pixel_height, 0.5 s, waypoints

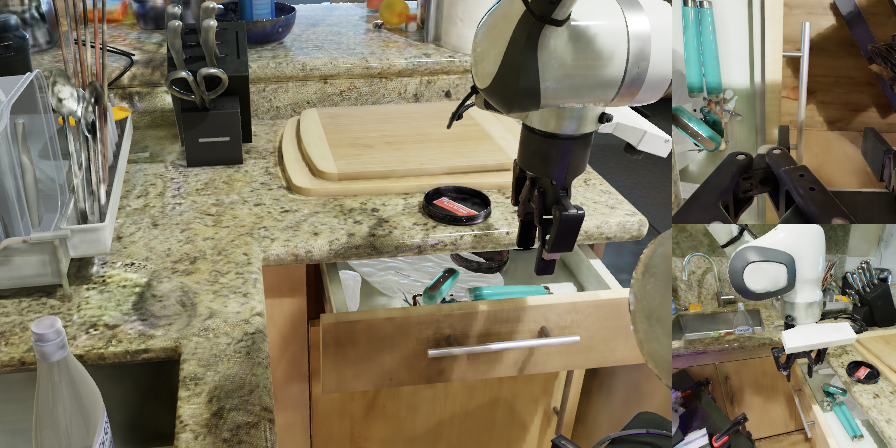R 235 444 727, -1 100 2, 14 2 -99, 53. Camera 502, 0 49 87, 100 0 0

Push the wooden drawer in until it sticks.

R541263053498502499532
